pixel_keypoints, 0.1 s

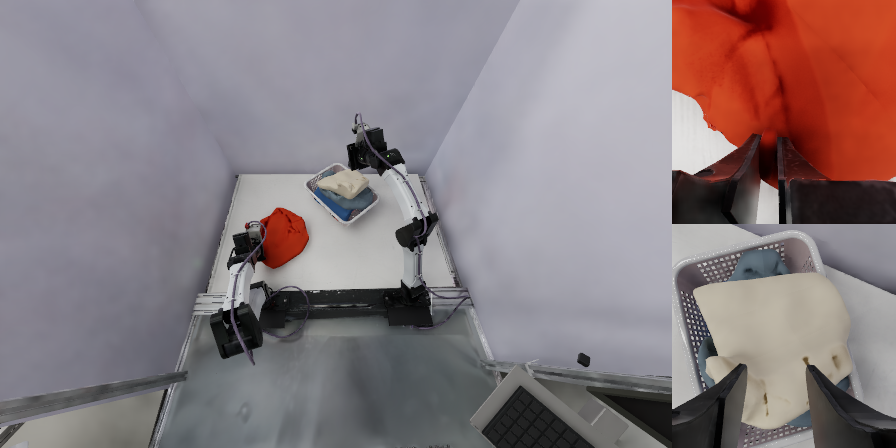R 78 -264 889, -38 -37 85, 90 -36 25, 42. L -347 134 961, -8 -15 99, 99 -8 7, 11. Camera 955, 3 -51 -86

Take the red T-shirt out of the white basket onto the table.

R532414500513410502524406498 L417556499427543499423543499
